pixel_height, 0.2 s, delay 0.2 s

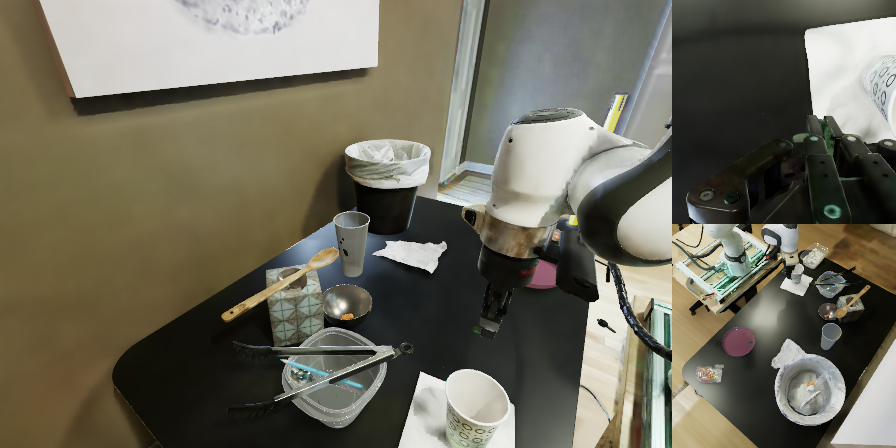R 243 416 397, 0 100 1, -55 0 -83, 8. Camera 567, -1 47 88, 100 3 0

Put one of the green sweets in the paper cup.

R488349165499501499499
